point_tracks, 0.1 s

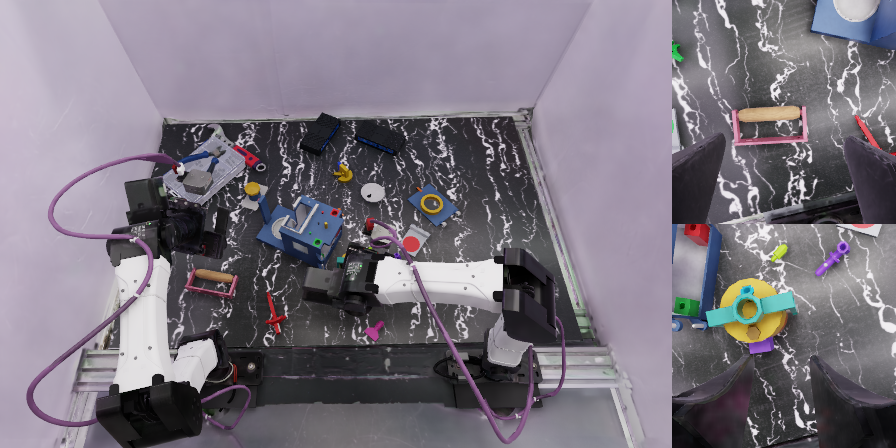R 61 108 891, 18 -29 94, 95 29 -9, 42. L -278 28 862, 17 -15 97, 97 21 -13, 86. Camera 962, -1 -50 -87
0: (356.4, 299.5, 0.779)
1: (350.4, 269.4, 0.894)
2: (377.5, 278.1, 0.888)
10: (171.8, 249.3, 0.745)
11: (227.2, 242.8, 0.855)
12: (180.5, 231.8, 0.869)

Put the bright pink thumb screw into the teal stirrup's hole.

0: (367.3, 299.3, 0.784)
1: (361.6, 282.9, 0.907)
2: (387.4, 295.1, 0.895)
10: (171.7, 249.3, 0.745)
11: (227.2, 242.7, 0.855)
12: (180.5, 231.7, 0.869)
